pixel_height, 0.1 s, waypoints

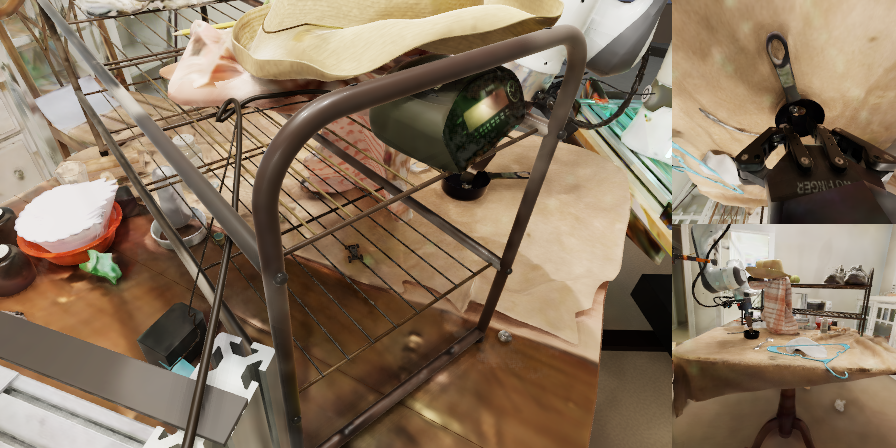R 250 444 684, -23 97 6, -31 -1 -95, 28. Camera 496, 0 64 77, 100 0 0

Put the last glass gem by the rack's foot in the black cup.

R489182082504498509506
